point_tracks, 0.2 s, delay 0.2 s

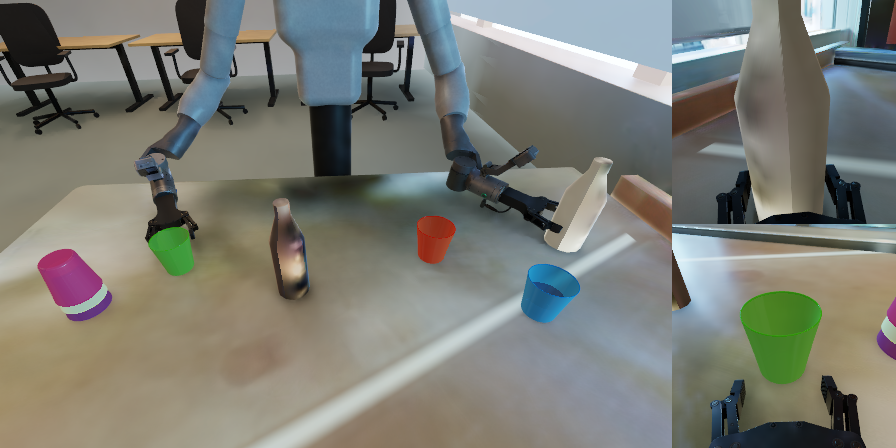R -373 35 760, 43 71 -56, -90 28 -33, 72. L 514 -8 751, 71 49 -51, -71 44 -55, 70. Camera 514, -3 -80 -60
0: (166.4, 203.7, 0.827)
1: (194.6, 233.2, 0.775)
2: (152.3, 245.1, 0.745)
10: (510.3, 196.9, 0.813)
11: (555.1, 229.3, 0.727)
12: (568.2, 211.9, 0.776)

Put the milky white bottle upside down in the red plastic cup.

0: (166.5, 203.8, 0.827)
1: (194.8, 233.2, 0.776)
2: (152.2, 245.2, 0.745)
10: (514.5, 178.0, 0.787)
11: (560.4, 208.6, 0.710)
12: (572.2, 196.8, 0.728)
